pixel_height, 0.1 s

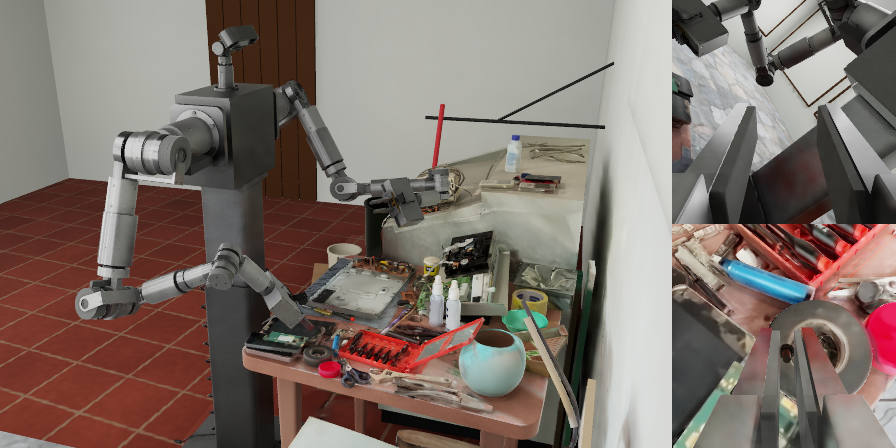R -72 822 1497, 60 76 24, 31 5 -95, 5. L 122 634 1893, -77 -9 -63, -35 -76 54, 23. Camera 917, 0 34 94, 100 0 0

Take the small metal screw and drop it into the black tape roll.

R303330094493500502495 L376207283500500500499
